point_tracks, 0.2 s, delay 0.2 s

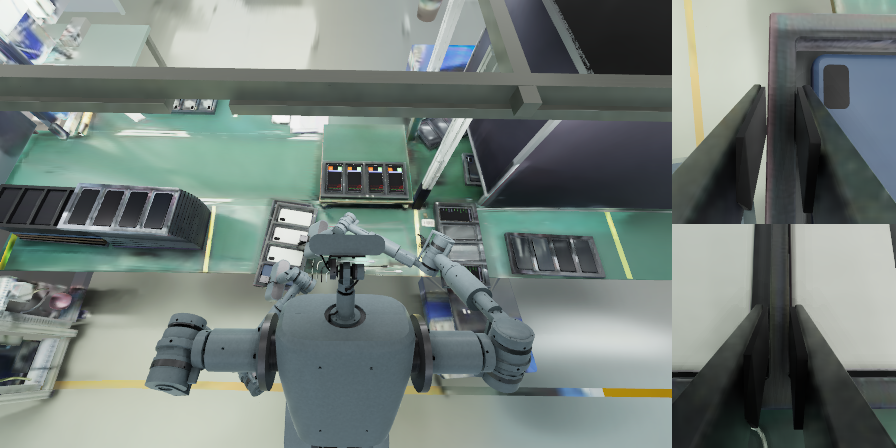R -160 100 1368, -57 25 78, 17 -89 41, 11. L -297 264 1289, -49 29 82, 17 -89 42, 16. Camera 1359, 1 -42 -91
0: (314.5, 240.3, 1.275)
1: (300.2, 249.0, 1.362)
2: (301.7, 242.7, 1.375)
10: (276.1, 281.4, 1.191)
11: (268.3, 281.1, 1.297)
12: (266.0, 289.3, 1.282)

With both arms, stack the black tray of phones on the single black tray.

0: (312.0, 231.8, 1.296)
1: (298.1, 240.5, 1.383)
2: (298.9, 236.5, 1.391)
10: (276.4, 273.0, 1.209)
11: (267.9, 275.7, 1.311)
12: (266.9, 280.1, 1.302)
